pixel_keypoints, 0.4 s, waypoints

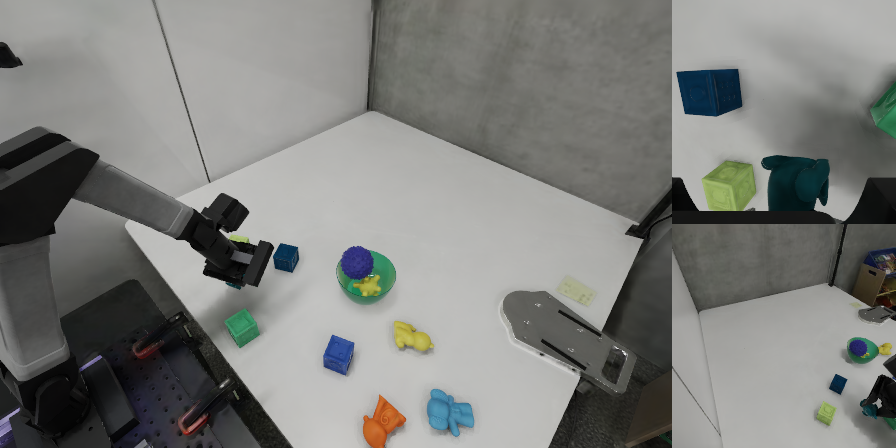R -263 102 810, 15 45 88, -31 87 -39, 42. Camera 741, 1 -73 -69

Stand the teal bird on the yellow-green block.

R381503513395515516382541521
